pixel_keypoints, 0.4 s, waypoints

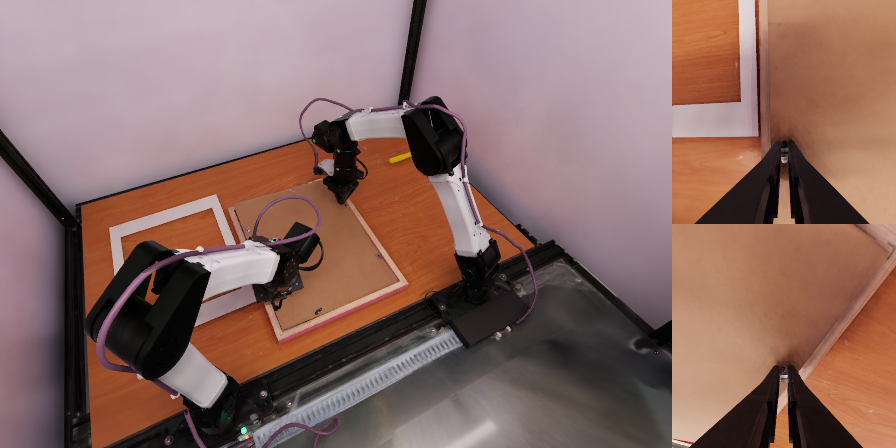R 17 -70 1040, -4 66 75, 66 -54 52, 7. L -147 145 843, -26 30 92, 91 -25 33, 7. Camera 782, 0 -65 -76

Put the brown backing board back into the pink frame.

R509418505505468508508463504 L445587516446598513438603517
